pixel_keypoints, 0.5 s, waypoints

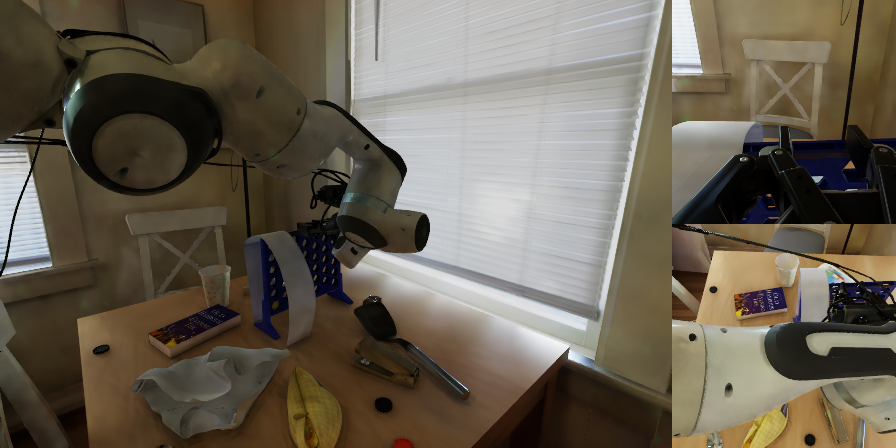R -72 3 872, -69 -4 73, 72 -16 67, 45. Camera 461, -1 -97 -23

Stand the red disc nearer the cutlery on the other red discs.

R521508315481555327500544330
